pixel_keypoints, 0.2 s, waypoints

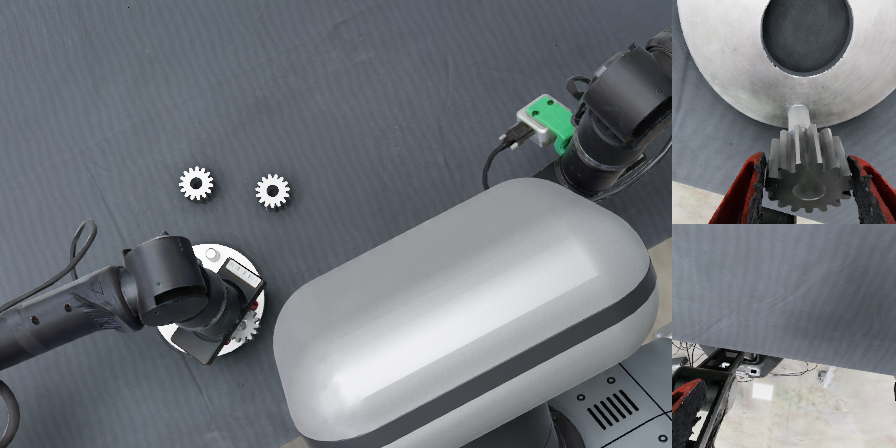R 253 -30 896, 2 31 95, 82 -55 16, 92. L -111 114 961, 17 26 95, 56 -82 12, 42. Camera 1029, 0 -15 -99

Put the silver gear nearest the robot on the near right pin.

L370622504414625502392671504
